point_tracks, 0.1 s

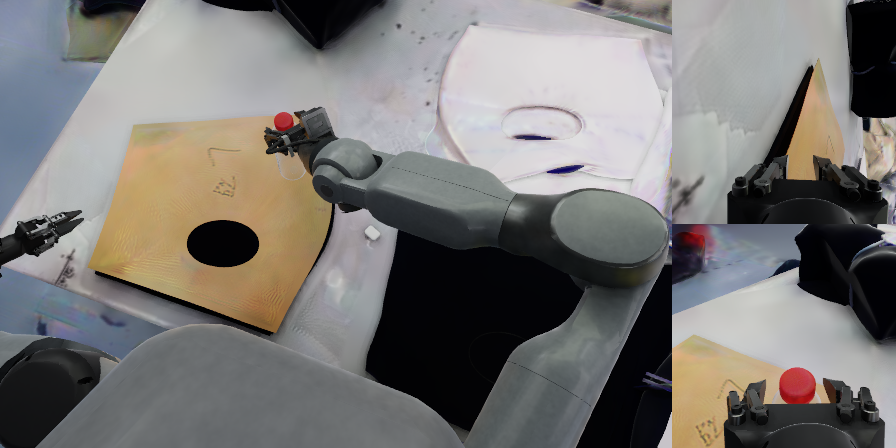R -110 -208 920, -42 -42 80, 85 -50 18, 67. L -578 -15 1006, 65 -46 60, 30 -57 -77, 30. Camera 1021, 0 -33 -94
0: (303.5, 137.7, 0.823)
1: (263.5, 131.9, 0.912)
2: (300.4, 112.3, 0.927)
10: (19.7, 243.5, 0.934)
11: (75.8, 210.6, 0.987)
12: (79.0, 223.6, 1.025)

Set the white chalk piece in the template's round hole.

0: (303.7, 138.3, 0.823)
1: (263.7, 132.6, 0.912)
2: (300.8, 113.0, 0.928)
